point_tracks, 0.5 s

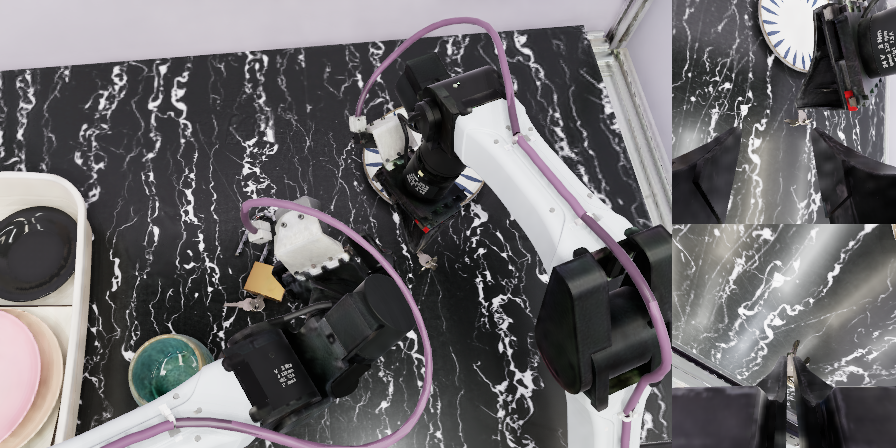R 104 20 801, -27 48 83, 74 -45 50, 5. L 31 48 707, 11 -59 80, 84 -38 -39, 60. Camera 847, -1 -42 -91
0: (453.8, 191.1, 0.701)
1: (408.6, 243.5, 0.794)
2: (421.2, 235.0, 0.807)
10: (354.2, 341.8, 0.610)
11: (392.8, 252.9, 0.691)
12: (333.8, 277.2, 0.722)

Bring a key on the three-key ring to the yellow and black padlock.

0: (478.5, 175.0, 0.707)
1: (403.1, 224.9, 0.775)
2: (412.5, 224.1, 0.789)
10: (371.5, 337.0, 0.623)
11: (408.4, 247.7, 0.700)
12: (348.8, 269.0, 0.731)
